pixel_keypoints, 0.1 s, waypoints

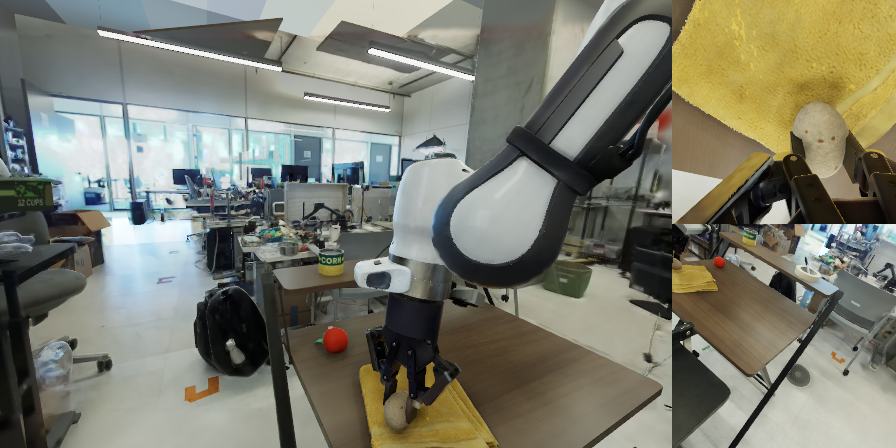R 93 260 391, -11 99 8, 68 13 -72, 32. Camera 372, 3 -98 -17

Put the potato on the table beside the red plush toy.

R576602533559712503571723563
